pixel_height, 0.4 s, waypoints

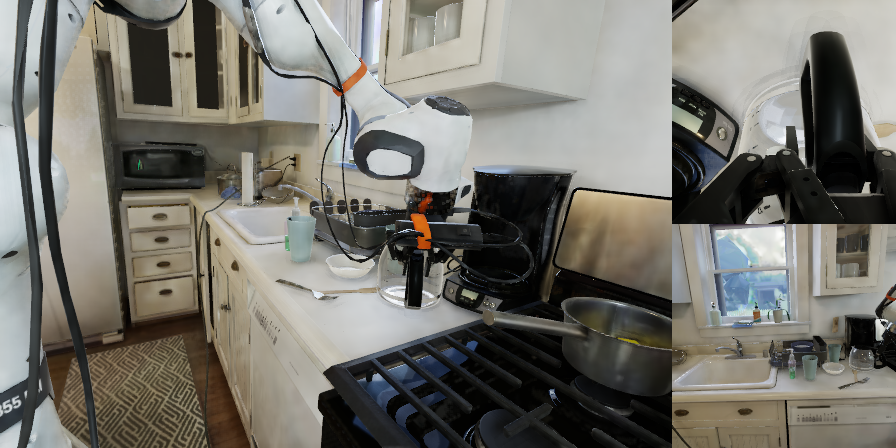R 176 245 684, 4 91 42, -100 0 9, 42. Camera 344, 1 22 98, 100 -4 0

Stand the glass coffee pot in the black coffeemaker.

R415269100500500500501
